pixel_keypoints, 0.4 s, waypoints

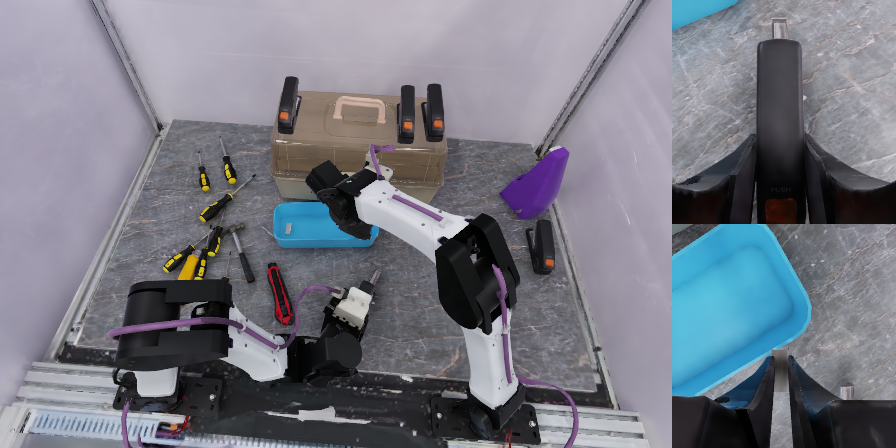R 60 8 901, 31 1 95, 87 39 -29, 11. L 40 188 844, 45 -52 73, 88 41 -24, 29. Camera 854, 1 -55 -83

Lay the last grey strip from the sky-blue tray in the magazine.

R530539454536538460544544464 L493695500523634504515628496
